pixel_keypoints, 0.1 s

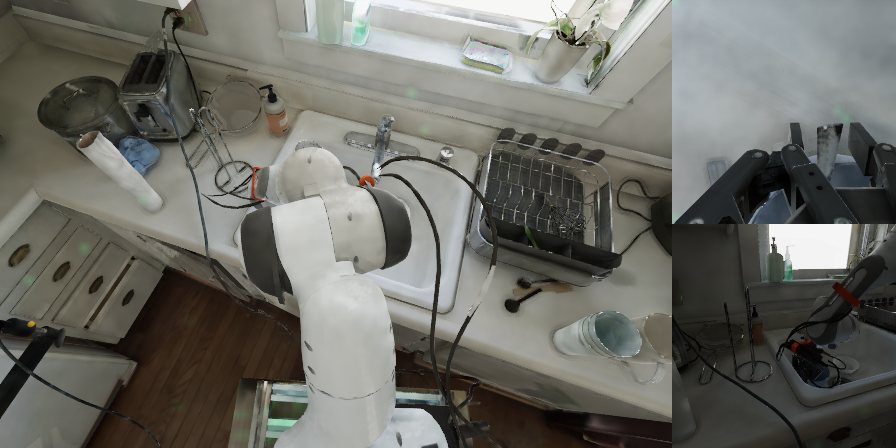R -135 -61 1057, -21 34 92, -17 -94 31, 40. Camera 815, 0 -45 -89

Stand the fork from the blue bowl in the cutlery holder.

R464449501462482503459462499
